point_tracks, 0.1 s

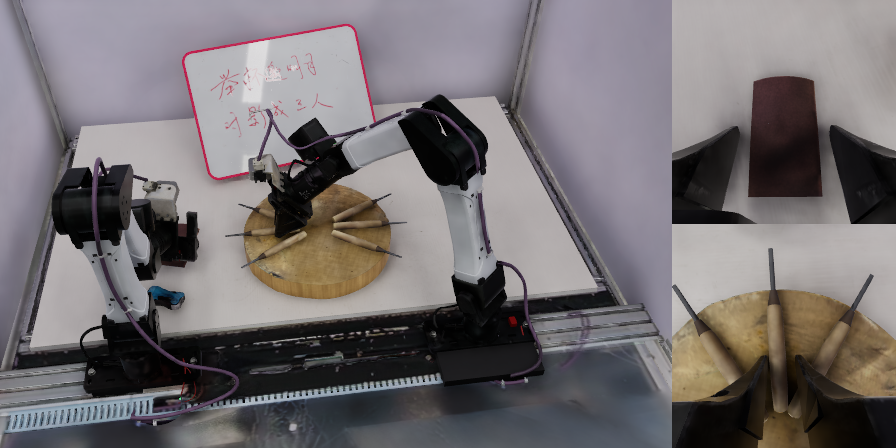R -120 4 1410, -75 53 39, -11 -68 72, 28. L -337 34 1438, 13 -30 95, 99 10 -11, 84. Camera 1041, 0 -72 -69
0: (320.7, 193.7, 1.363)
1: (277.9, 233.9, 1.393)
2: (276.9, 218.0, 1.427)
10: (152.7, 260.0, 1.325)
11: (198.9, 242.7, 1.433)
12: (150.9, 237.8, 1.444)

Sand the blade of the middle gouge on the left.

0: (320.7, 193.8, 1.362)
1: (277.6, 234.5, 1.388)
2: (276.0, 218.6, 1.423)
10: (152.8, 260.0, 1.325)
11: (199.1, 242.7, 1.432)
12: (151.0, 237.8, 1.444)
